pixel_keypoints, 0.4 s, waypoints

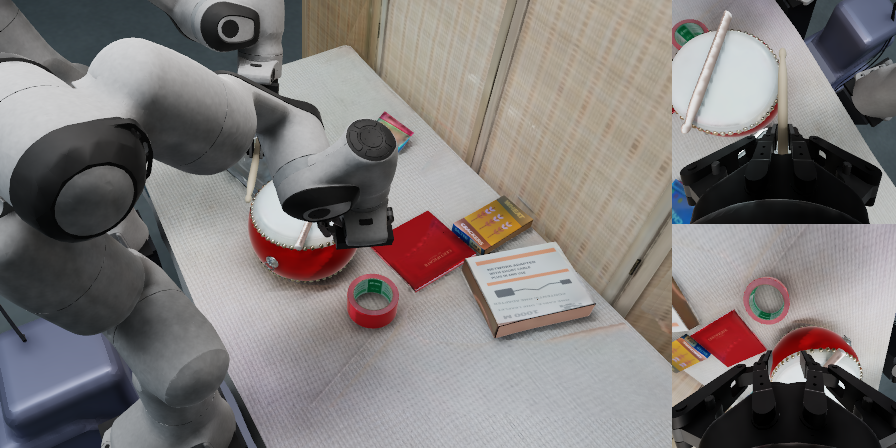R 29 21 1106, -6 41 91, -99 8 -10, 40. L -167 -159 1265, -9 89 44, -100 -9 -3, 14. Camera 1006, 1 -68 -73

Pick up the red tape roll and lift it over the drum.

R528516486529544493502553487 L448323474437407476446409474
